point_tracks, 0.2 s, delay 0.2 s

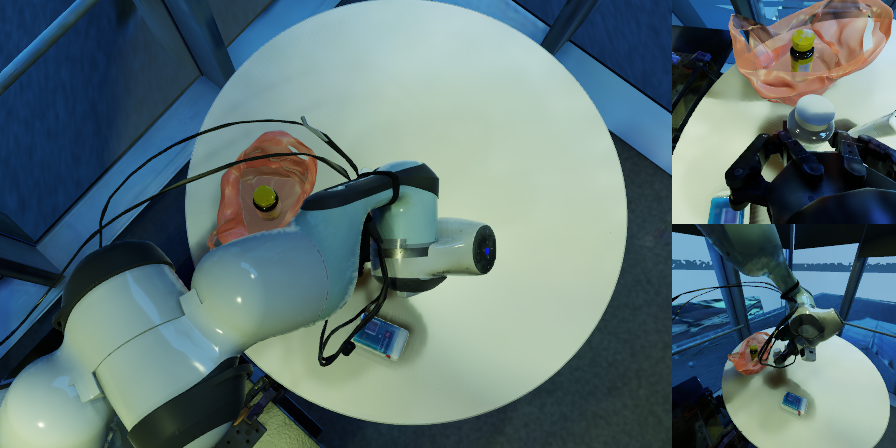R 10 24 1114, -58 -3 81, 45 -85 28, 56. Camera 1182, 0 -23 -97
0: (383.2, 240.5, 1.017)
1: (332.5, 254.3, 1.104)
2: (350.5, 219.6, 1.125)

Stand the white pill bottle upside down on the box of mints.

0: (394.3, 240.3, 0.980)
1: (363.5, 255.6, 1.088)
2: (374.2, 240.7, 1.099)
